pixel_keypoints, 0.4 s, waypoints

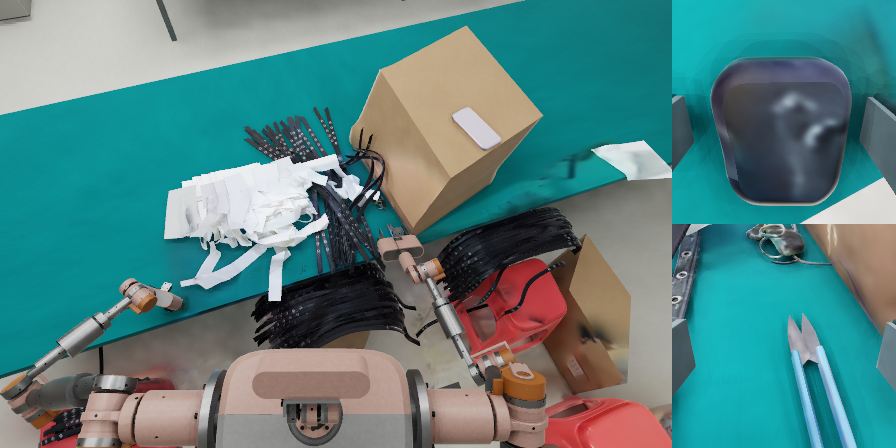R 209 28 1535, -14 -48 87, 99 -13 9, 76. L -580 278 1427, 3 34 94, 96 24 -12, 71. Camera 1419, 2 -47 -88

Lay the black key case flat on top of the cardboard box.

R547508519529487522556486518 L322610502341620505334616500
